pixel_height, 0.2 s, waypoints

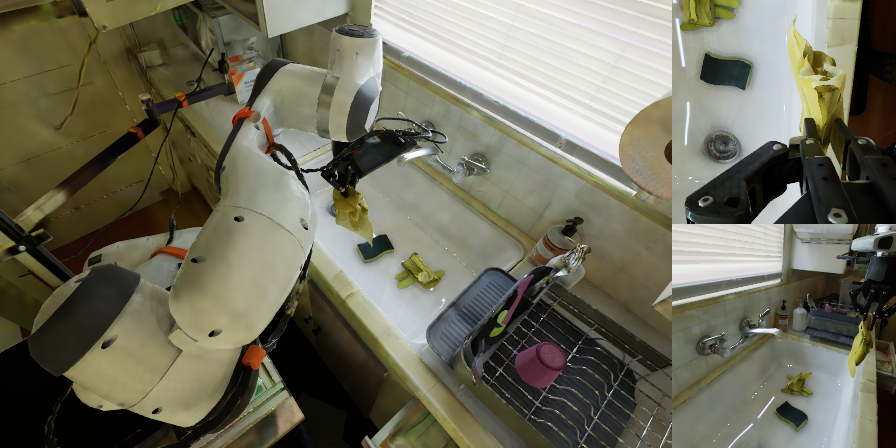R 27 571 541, -1 100 0, -79 0 -62, 17. Camera 1006, 0 79 61, 100 0 0

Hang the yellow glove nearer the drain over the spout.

R356185444501510500484
